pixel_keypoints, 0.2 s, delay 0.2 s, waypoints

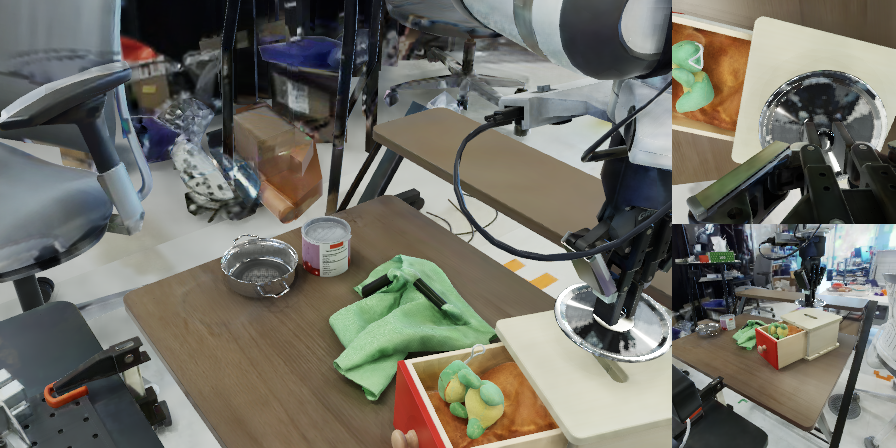R 240 69 580, 0 84 55, 89 -25 39, 17. Camera 546, 0 -84 -54

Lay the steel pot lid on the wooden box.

R816443506773629509789619498
